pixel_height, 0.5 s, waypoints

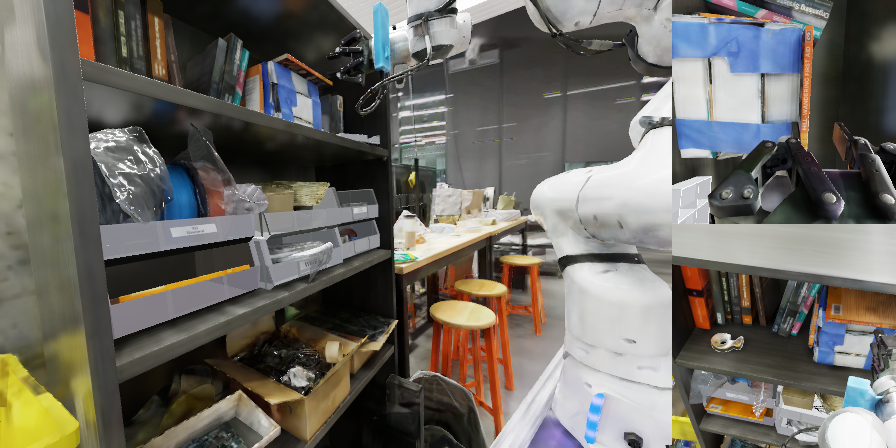R 5 -368 784, -93 0 37, 0 -100 0, 41. Camera 325, 0 10 100, 100 5 0

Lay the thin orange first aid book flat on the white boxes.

done
